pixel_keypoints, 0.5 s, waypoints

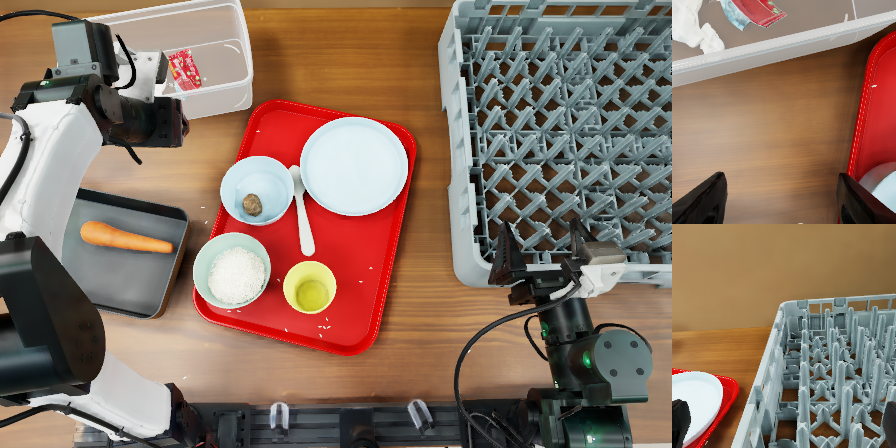R 263 7 624, -10 -93 35, 99 -5 13, 94. L -257 -149 738, 12 -12 98, 99 3 -12, 53. Camera 789, 0 -31 -95

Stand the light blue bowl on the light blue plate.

R728648500659512499746505500 L308433493382431479344424494
